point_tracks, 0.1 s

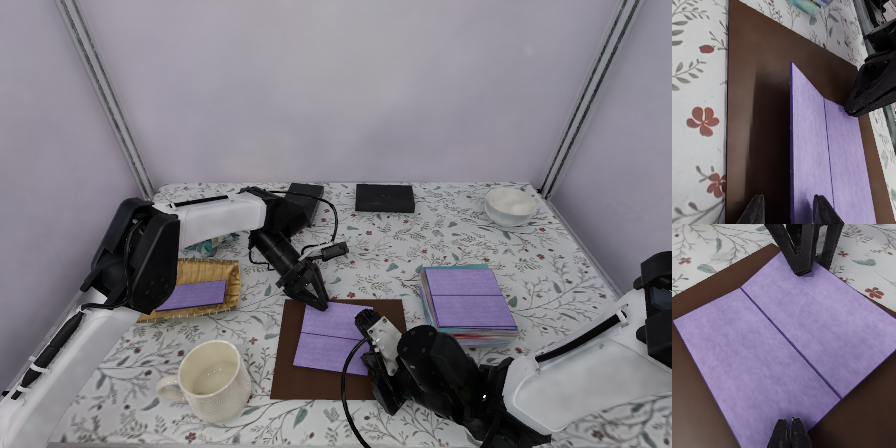R 55 234 595, -57 5 82, 72 -46 52, 0. L -26 155 681, 66 75 -6, -11 1 -99, 26. Camera 578, -1 -77 -64
0: (421.8, 382.9, 0.497)
1: (364.0, 364.2, 0.590)
2: (371.8, 356.4, 0.601)
10: (283.1, 256.6, 0.688)
11: (321.2, 305.7, 0.658)
12: (324.5, 300.1, 0.704)

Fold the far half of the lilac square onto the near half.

0: (422.4, 384.0, 0.497)
1: (364.7, 366.0, 0.591)
2: (372.4, 358.2, 0.601)
10: (282.0, 260.8, 0.683)
11: (320.2, 310.3, 0.648)
12: (323.6, 305.5, 0.694)
